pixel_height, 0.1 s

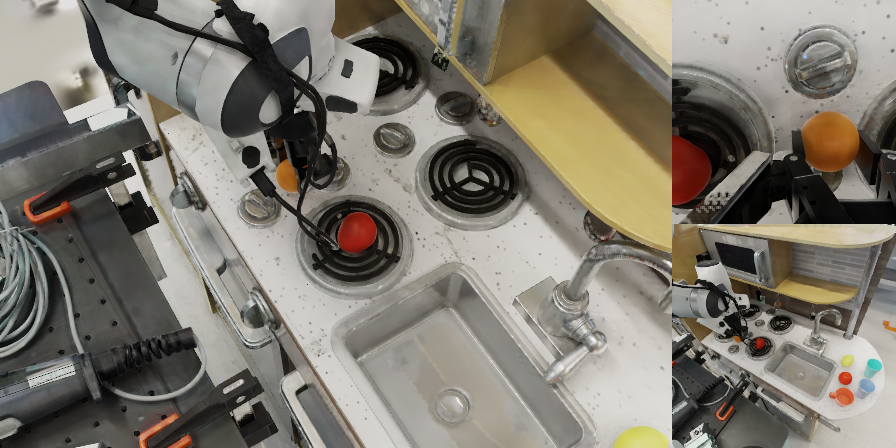R -47 793 546, -2 100 3, -55 -3 84, 41. Camera 825, 0 86 51, 100 0 0

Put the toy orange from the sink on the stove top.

R295178029497503498460
